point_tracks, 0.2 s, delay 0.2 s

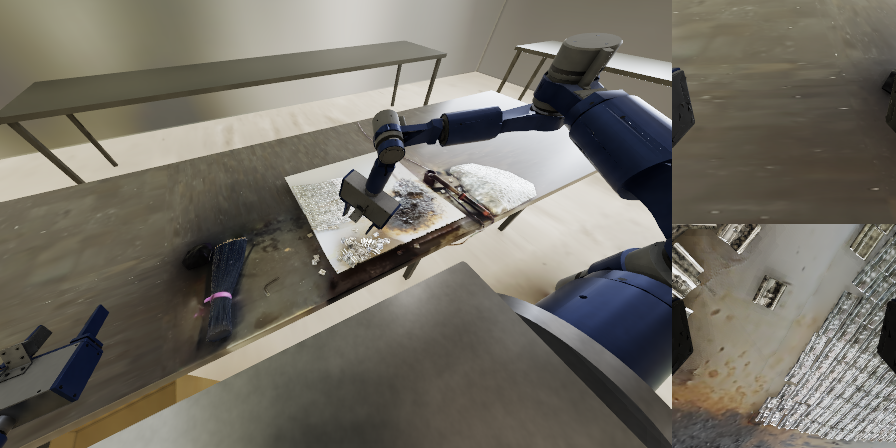R 68 -9 682, -12 42 90, -76 -62 19, 86. L -530 200 430, -40 -42 82, 91 -31 28, 86. Base. Head -25 50. Camera 594, 0 -64 -76
0: (366.8, 201.8, 0.574)
1: (370.5, 231.6, 0.672)
2: (344.6, 211.1, 0.692)
10: (24.6, 385.6, 0.332)
11: (103.9, 312.4, 0.445)
12: (37.6, 335.8, 0.415)
base: (0.000, 0.000, 0.000)
head: (-0.436, 0.871)

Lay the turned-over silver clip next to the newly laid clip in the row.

0: (363.7, 196.9, 0.584)
1: (368.3, 232.5, 0.665)
2: (346.7, 209.9, 0.706)
10: (24.8, 385.7, 0.332)
11: (104.0, 312.5, 0.445)
12: (37.7, 335.9, 0.415)
